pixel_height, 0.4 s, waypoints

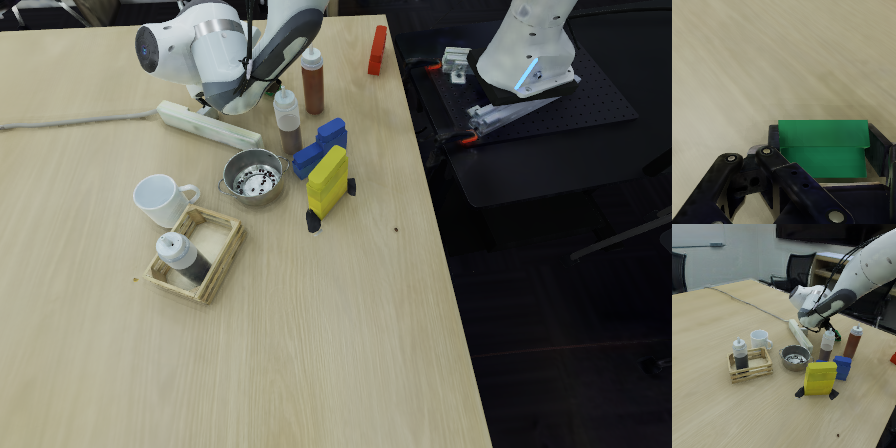R -172 597 712, 40 68 62, 83 1 -56, 63. Camera 621, 1 89 45, 100 -1 0

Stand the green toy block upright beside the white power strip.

R266080025500500500460
